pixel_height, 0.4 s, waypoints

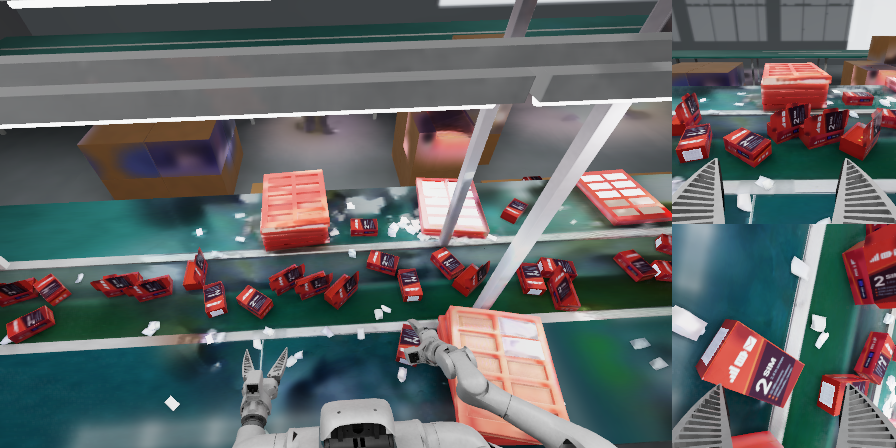R 280 1194 527, -11 81 57, -24 -58 78, 119. L -248 1094 436, -5 36 93, 100 0 5, 119. Camera 1324, -1 73 68, 100 2 0

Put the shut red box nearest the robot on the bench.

R415338120490472481499
